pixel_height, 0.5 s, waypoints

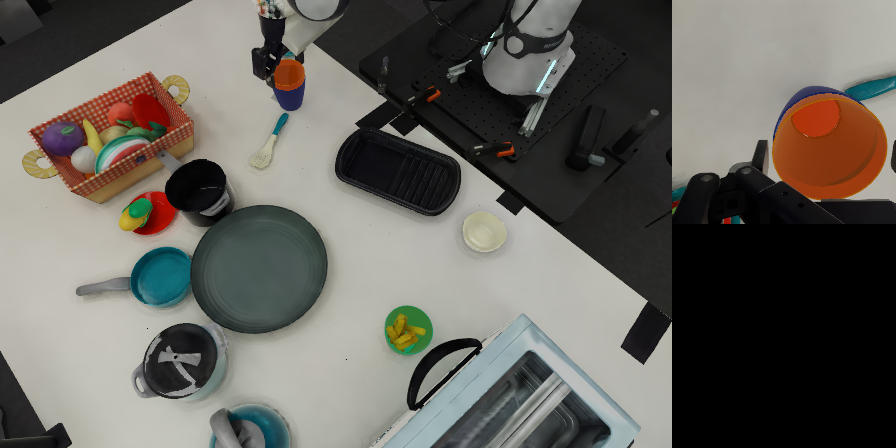R -107 681 704, -1 100 1, -63 0 -78, 88. Camera 769, 0 89 45, 100 0 0

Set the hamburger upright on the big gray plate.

R279017124514567507500
